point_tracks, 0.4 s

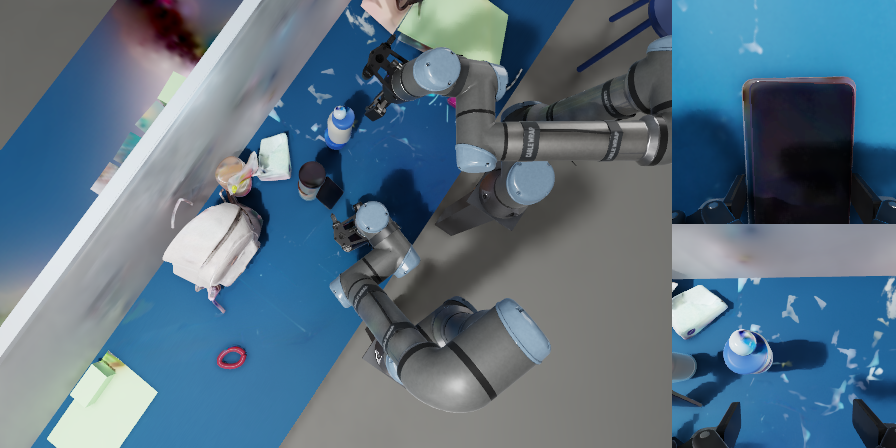R 104 -314 1197, -28 -9 96, 56 -82 9, 88. L 88 18 1456, 1 11 99, -41 -90 11, 83. Camera 1452, 0 -11 -99
0: (398.2, 86.8, 1.082)
1: (366.2, 113.3, 1.192)
2: (390.7, 78.3, 1.202)
10: (367.9, 225.5, 1.337)
11: (358.3, 214.4, 1.462)
12: (372.8, 245.6, 1.451)

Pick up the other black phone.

0: (398.1, 86.8, 1.082)
1: (366.1, 113.3, 1.192)
2: (390.6, 78.3, 1.202)
10: (368.3, 224.5, 1.321)
11: (359.8, 216.0, 1.445)
12: (371.9, 242.3, 1.436)
